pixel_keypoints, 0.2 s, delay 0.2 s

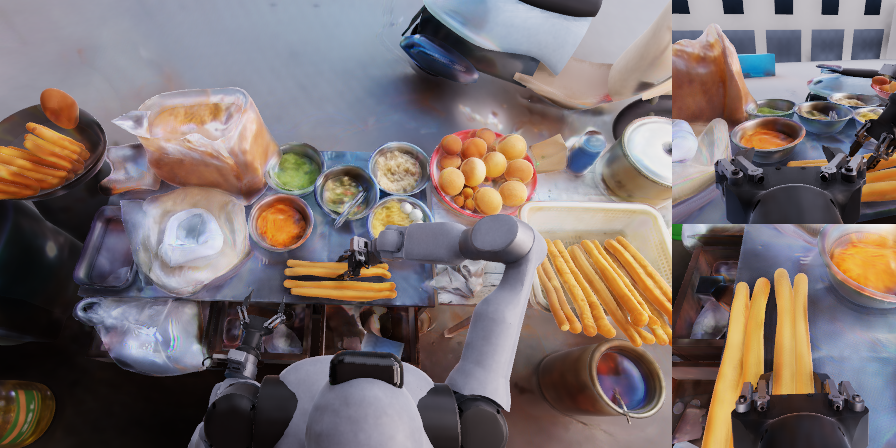R 5 153 1300, -54 33 78, 2 -91 40, 53. L -194 200 1109, 19 -75 63, 98 18 -9, 90. Camera 1264, 0 -44 -90

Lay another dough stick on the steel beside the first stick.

R522553500501586498502550502 L420661500451609500415598500
